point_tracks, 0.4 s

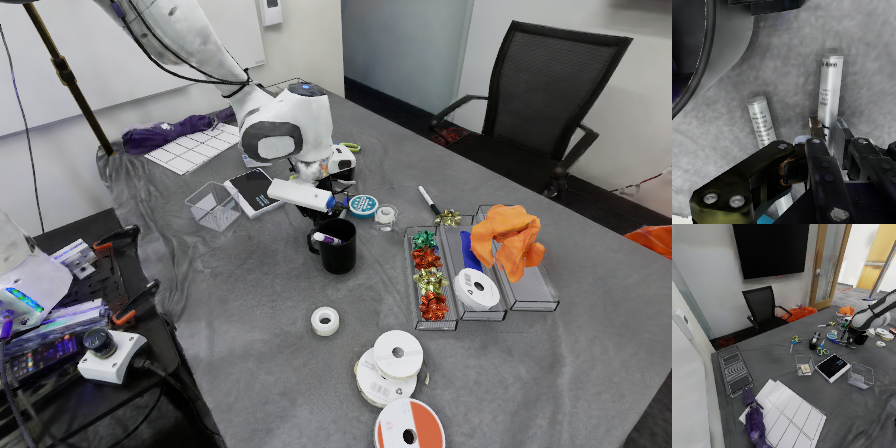R -39 7 868, 5 73 68, -89 -27 36, 13. Camera 605, -6 -74 -67
0: (316.1, 188.0, 0.787)
1: (326.3, 228.7, 0.862)
2: (314.5, 225.1, 0.874)

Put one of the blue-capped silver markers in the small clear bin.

0: (302.2, 142.5, 0.757)
1: (311.0, 189.8, 0.829)
2: (303.5, 188.1, 0.836)
